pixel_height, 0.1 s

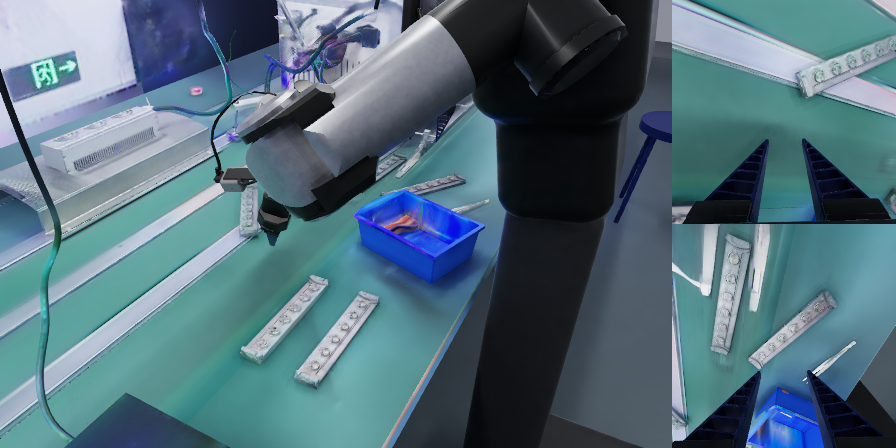R 196 476 1156, 0 100 0, 97 0 -23, 56. L -116 568 893, -24 91 34, 23 -29 93, 42. Camera 614, 0 52 85, 100 0 0

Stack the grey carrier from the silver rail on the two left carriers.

R424136137500500500500 L268225046501516510495
